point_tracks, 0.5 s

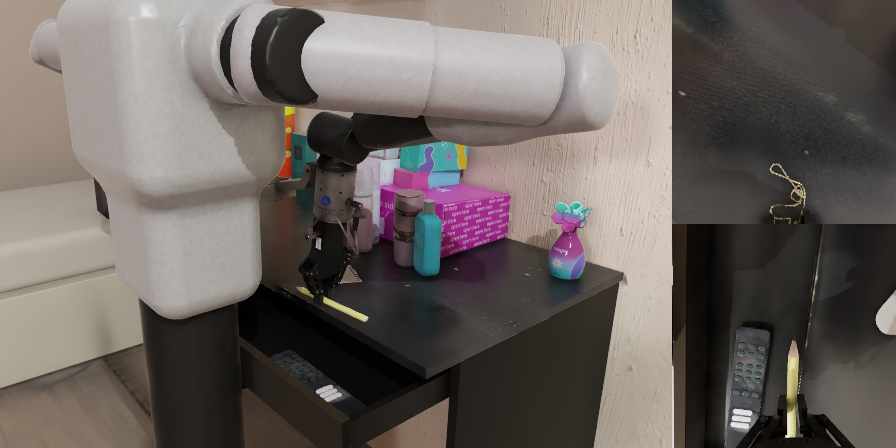R -21 113 911, -9 92 39, 72 -22 66, 8. L -228 -38 1453, 28 78 57, 74 20 -64, 27. Camera 411, 0 -95 -30
0: (328.9, 226.3, 0.864)
1: (315.9, 299.3, 0.901)
2: (329.2, 293.9, 0.920)
10: (225.8, 168.8, 1.385)
11: (250.4, 210.5, 1.438)
12: (238.4, 207.0, 1.467)

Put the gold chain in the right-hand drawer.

0: (297.8, 251.9, 0.858)
1: (287.6, 323.5, 0.898)
2: (297.4, 319.2, 0.912)
10: (225.2, 161.2, 1.371)
11: (246.5, 202.9, 1.432)
12: (241.3, 201.5, 1.445)
